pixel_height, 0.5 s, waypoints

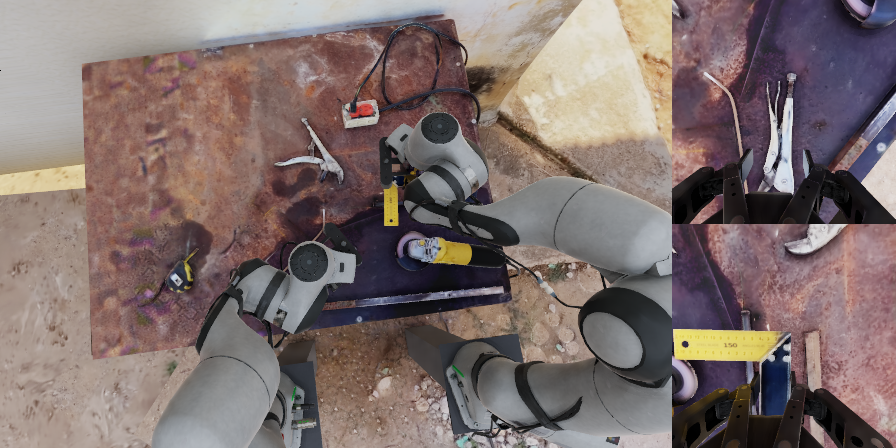R 197 1011 293, 0 100 0, -1 0 100, 39. L -40 1013 51, 3 100 3, 64 0 -77, 66. Camera 1086, 0 99 16, 100 0 0

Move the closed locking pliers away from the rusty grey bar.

R406180076500500500461 L323266064497498504501
